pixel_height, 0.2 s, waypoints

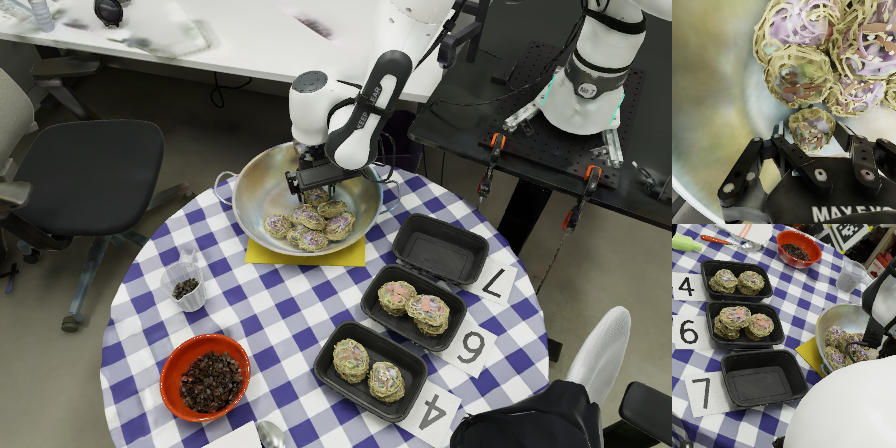R -49 943 792, 0 100 1, -95 0 -32, 68. Camera 958, 0 80 60, 100 0 0

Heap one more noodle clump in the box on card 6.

R315196015499499501448
